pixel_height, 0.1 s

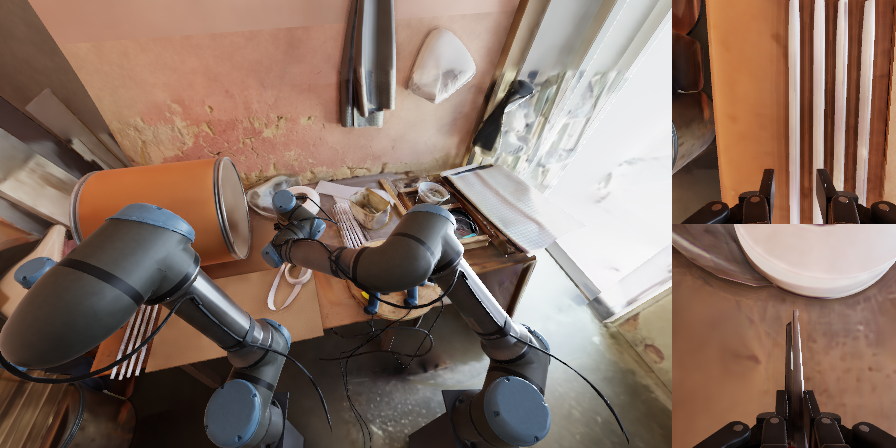R -199 846 769, -6 91 42, 99 0 15, 15. L -726 836 357, 1 100 1, 98 -1 19, 34. Camera 911, -1 72 69, 100 1 0

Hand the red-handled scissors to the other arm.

R292231067500500500485 L114325075500500500500
